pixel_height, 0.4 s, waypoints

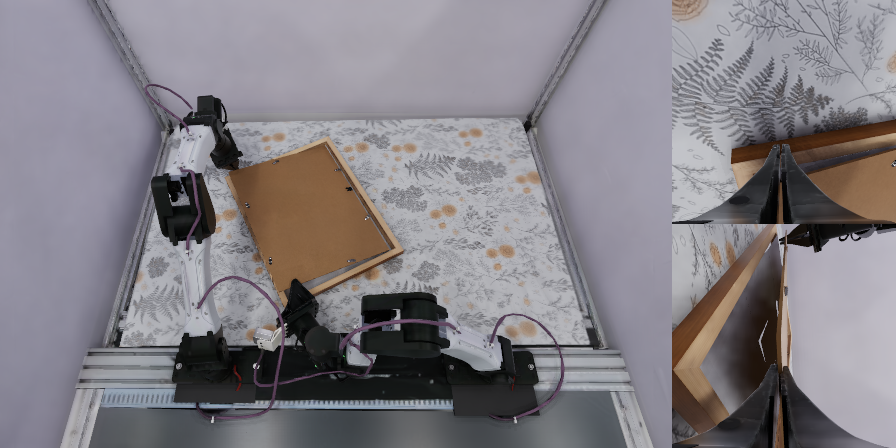R -119 895 334, -61 5 79, 9 -99 13, 3. L -312 922 714, -1 91 41, 91 -16 38, 0. Camera 959, -2 87 49, 100 2 0

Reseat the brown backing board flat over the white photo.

R294287065500500500497 L234165036501500501500
